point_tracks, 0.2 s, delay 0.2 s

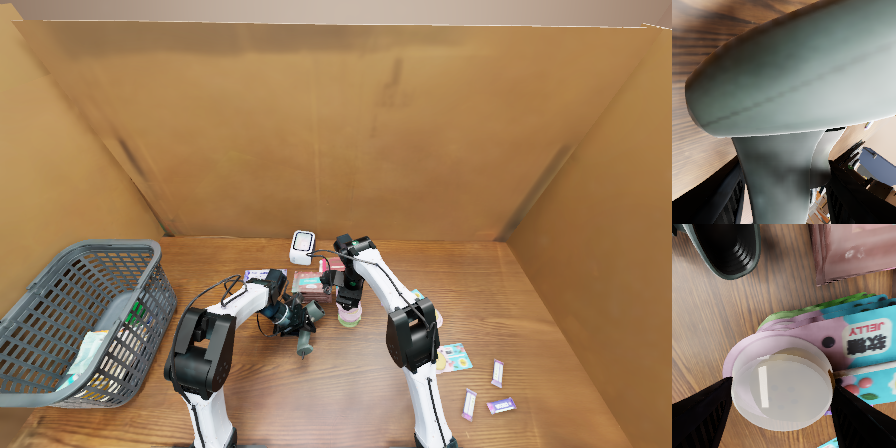R 43 243 872, -7 72 70, 23 -67 71, 66. L -94 336 840, 61 65 45, 79 -53 -32, 50. Camera 913, 1 -71 -71
0: (353.5, 277.2, 0.789)
1: (346.6, 310.2, 0.842)
2: (351.8, 287.3, 0.903)
10: (279.2, 311.7, 0.786)
11: (314.7, 326.2, 0.829)
12: (298.1, 335.0, 0.851)

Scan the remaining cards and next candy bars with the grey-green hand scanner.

0: (353.9, 282.9, 0.807)
1: (349.5, 314.1, 0.863)
2: (353.6, 292.9, 0.919)
10: (279.2, 311.8, 0.786)
11: (313.9, 326.7, 0.830)
12: (298.9, 334.7, 0.850)
